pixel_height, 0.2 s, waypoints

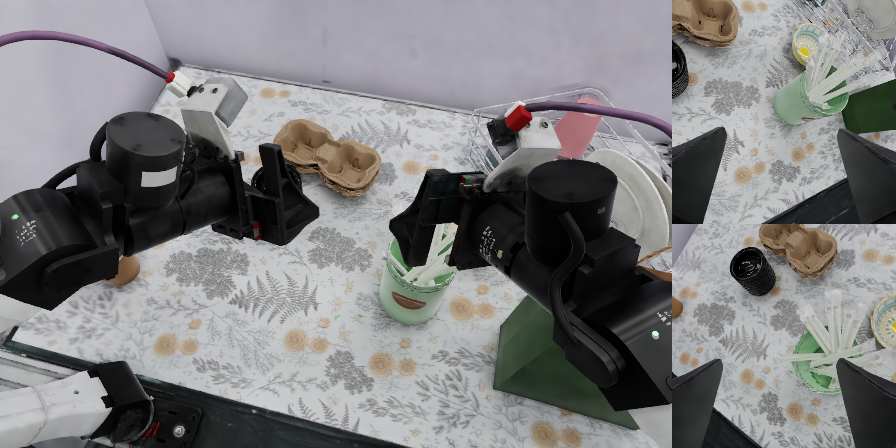R 112 445 280, -39 43 82, 91 30 28, 92. L -67 447 306, 63 43 64, 77 -41 -48, 92. Camera 750, 0 85 52, 100 0 0

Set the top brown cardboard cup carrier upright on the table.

R439219305500502499460 L284196299500500502477
